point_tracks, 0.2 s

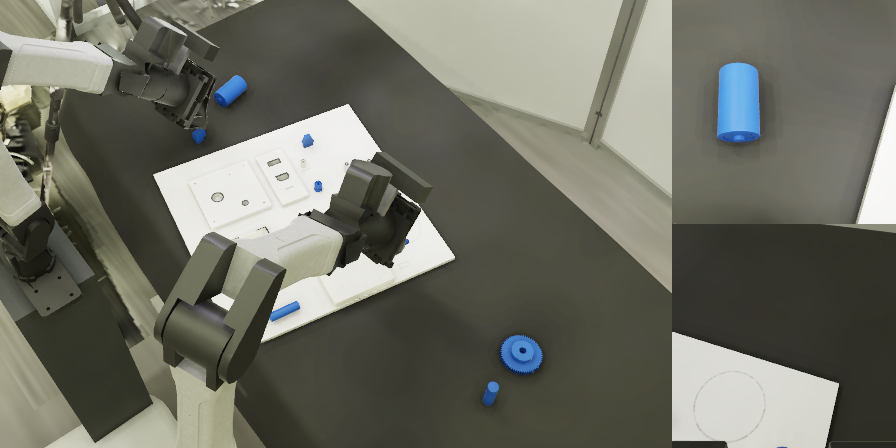R 92 35 1240, 56 -6 83, 70 57 -43, 10. L -247 -182 1414, 44 3 90, 75 54 -38, 29. Camera 1098, 0 -58 -81
0: (353.3, 253.6, 1.141)
1: (388.5, 241.3, 1.247)
2: (402.5, 252.4, 1.234)
10: (151.8, 109.6, 1.306)
11: (205.1, 127.4, 1.405)
12: (186.1, 114.0, 1.423)

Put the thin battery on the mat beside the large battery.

0: (367.8, 253.1, 1.108)
1: (393.5, 241.2, 1.220)
2: (404.5, 247.7, 1.213)
10: (142.7, 106.4, 1.270)
11: (198.6, 124.5, 1.368)
12: (179.7, 110.8, 1.386)
